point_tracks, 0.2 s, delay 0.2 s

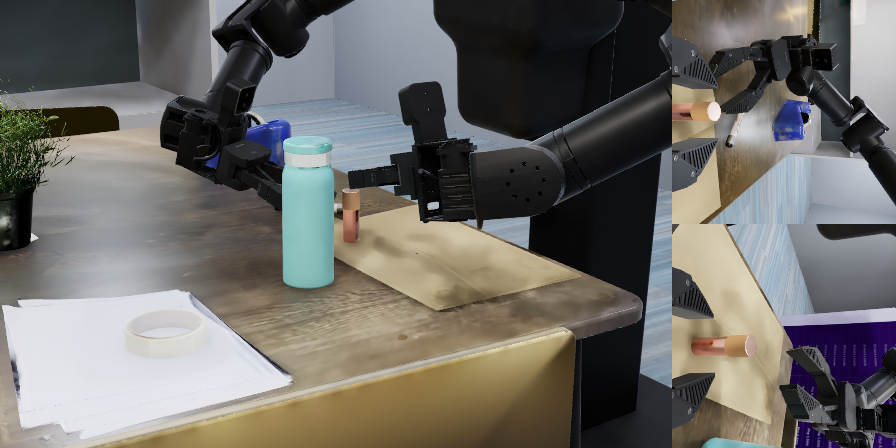R -23 -31 1456, 84 43 -34, -48 27 -84, 54. L 53 -67 1356, -42 1 91, 90 -14 42, 50. Camera 462, 0 -95 -30
0: (257.6, 171.6, 1.497)
1: (332.5, 197.7, 1.487)
2: (308.6, 209.7, 1.425)
10: (415.1, 172.3, 1.247)
11: (394.5, 174.1, 1.371)
12: (351.6, 179.8, 1.342)

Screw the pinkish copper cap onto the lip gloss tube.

0: (254.5, 161.2, 1.509)
1: (328.9, 187.4, 1.495)
2: (301.0, 199.4, 1.430)
10: (423.0, 167.3, 1.235)
11: (401.3, 168.6, 1.360)
12: (354.8, 175.2, 1.326)
